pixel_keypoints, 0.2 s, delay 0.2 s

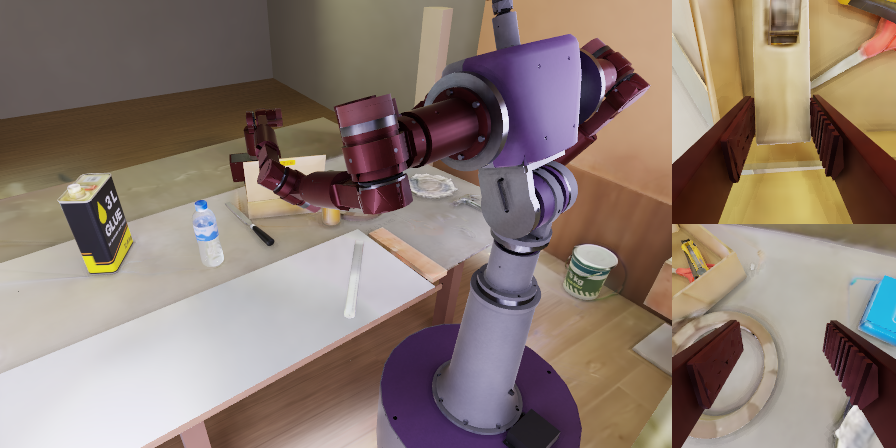R 143 -261 1555, -52 40 76, 62 -43 65, 53. L -261 -111 1497, -3 66 75, 99 -11 13, 33. Camera 804, 0 -84 -55

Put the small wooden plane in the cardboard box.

L423425511437462511416464509
